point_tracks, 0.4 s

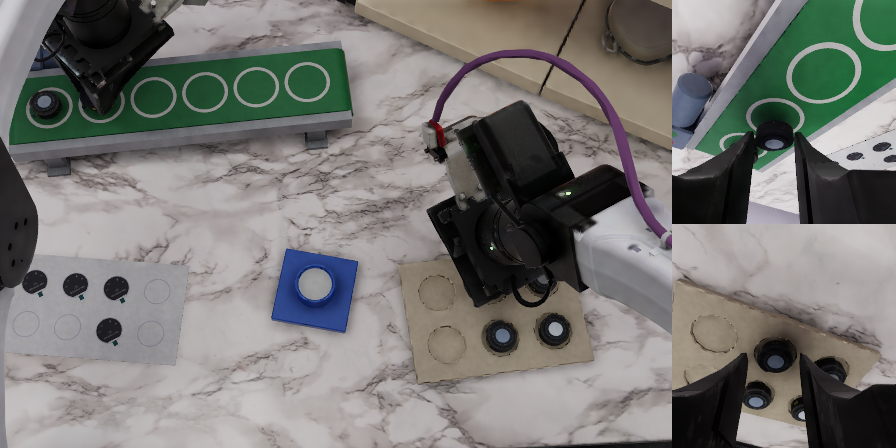R 152 47 860, -17 8 98, 87 -46 18, 43. L -243 -137 880, 1 30 95, 70 68 -22, 29. Camera 853, 1 -35 -94
0: (536.8, 268.0, 0.742)
1: (462.3, 286.1, 0.854)
2: (515.4, 256.4, 0.866)
10: (60.8, 28.3, 0.765)
11: (113.2, 104.8, 0.874)
12: (82.9, 73.8, 0.885)

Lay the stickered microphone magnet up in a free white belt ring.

0: (535.9, 269.7, 0.748)
1: (461.1, 286.8, 0.860)
2: (514.5, 257.1, 0.871)
10: (59.1, 28.3, 0.765)
11: (103.1, 95.4, 0.877)
12: (90.7, 82.7, 0.882)
